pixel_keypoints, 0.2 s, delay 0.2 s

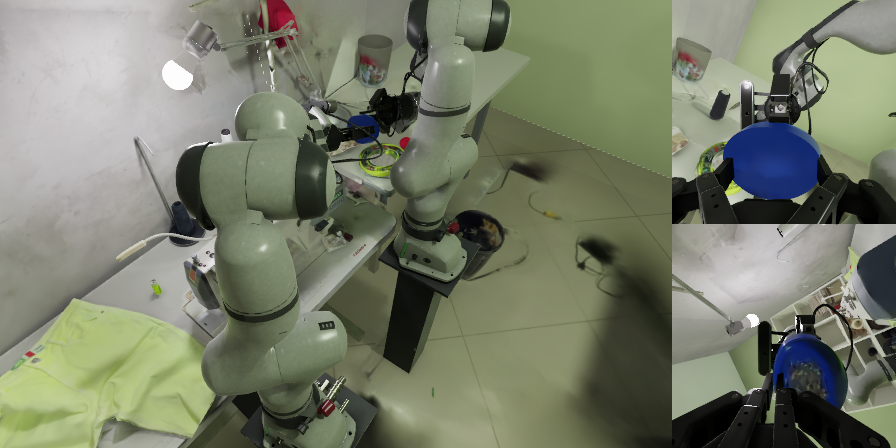R 82 -307 1198, -75 28 -59, 14 95 28, 8. L 76 -265 1202, 75 -30 59, 64 12 -76, 86. Camera 1064, 0 -66 -75

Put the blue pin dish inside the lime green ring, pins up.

R557329500528332501530343499 L495371500541358497513361503
